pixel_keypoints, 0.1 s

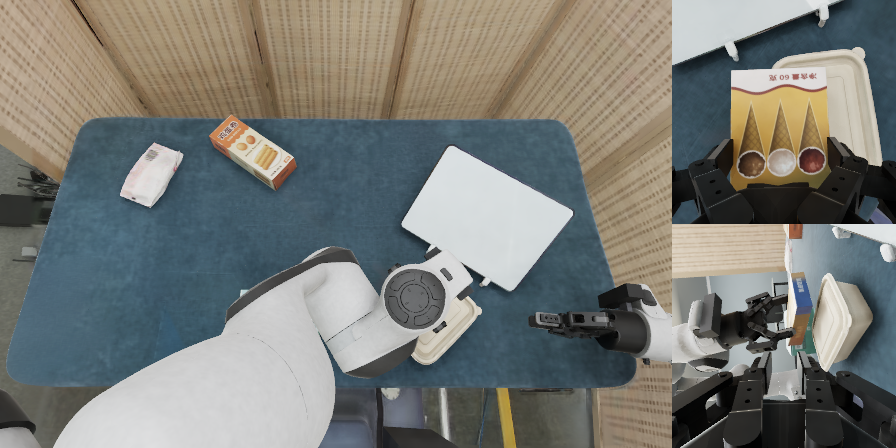R 392 183 675, -99 -10 14, 8 44 90, 24. L 163 148 722, 22 19 96, 58 76 -29, 79. Camera 839, 1 -37 -93

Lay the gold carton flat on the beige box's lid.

R774657500712640496699647504 L599626495614652497578590497
